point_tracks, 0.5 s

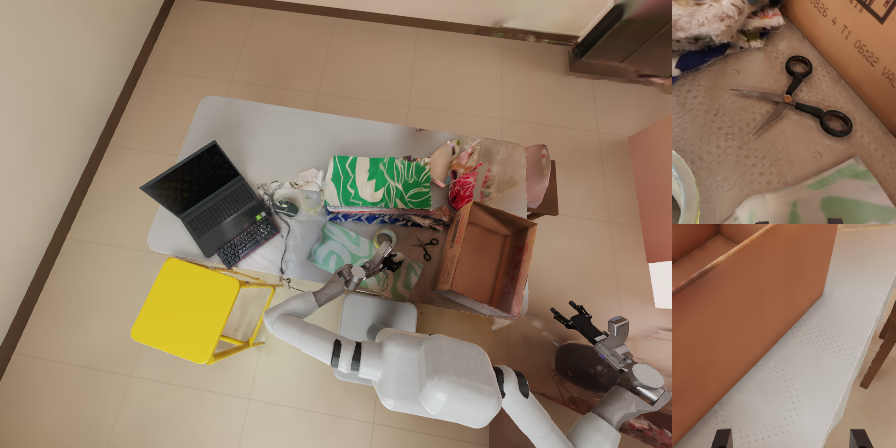R 846 311 991, -25 -59 77, 95 -30 8, 70. L 274 157 1189, 80 -18 57, 53 65 -54, 34. Camera 1251, 0 -28 -96
0: (595.8, 337.3, 0.899)
1: (552.7, 311.8, 0.988)
2: (574.1, 303.8, 0.995)
10: (378.5, 266.5, 1.120)
11: (401.5, 263.6, 1.174)
12: (393.5, 254.8, 1.203)

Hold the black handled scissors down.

10: (399.8, 268.1, 1.111)
11: (419.3, 268.0, 1.178)
12: (413.9, 256.5, 1.193)
